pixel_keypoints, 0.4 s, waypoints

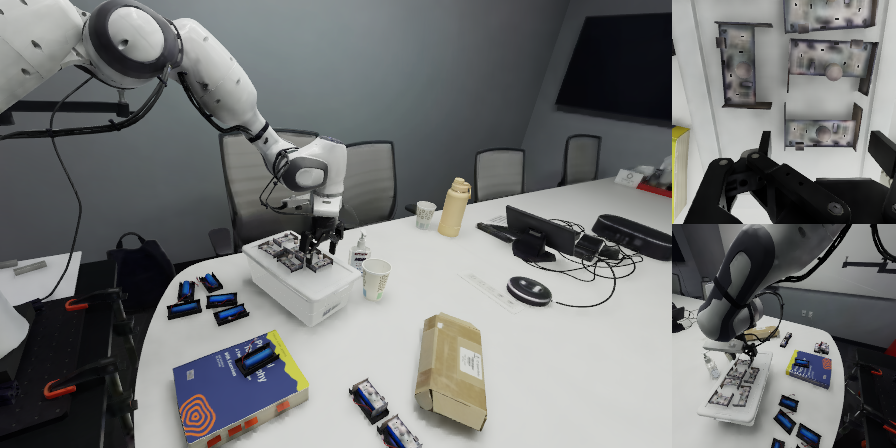R -45 102 950, -10 90 42, 69 -24 68, 88. Camera 664, 8 -89 -45

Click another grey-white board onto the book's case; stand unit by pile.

R488502506472565510499547508
